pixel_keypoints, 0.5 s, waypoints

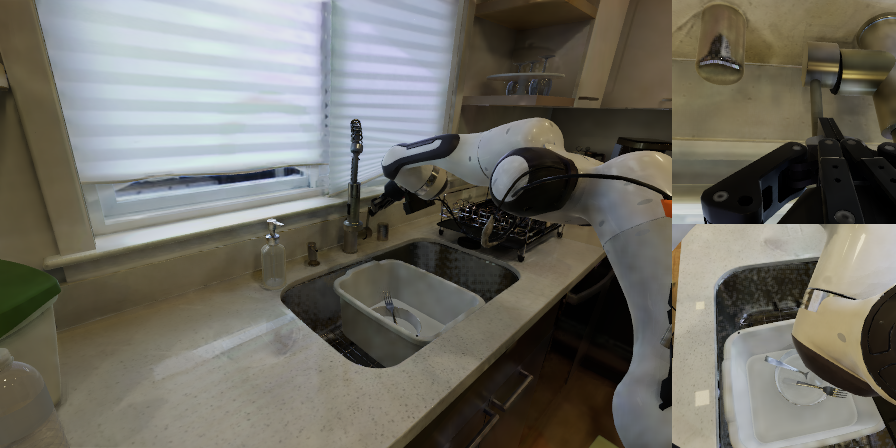R 127 -40 1126, -49 53 69, -70 22 -67, 0. Camera 473, 2 -94 -34

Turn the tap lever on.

R554452511535482510532483511
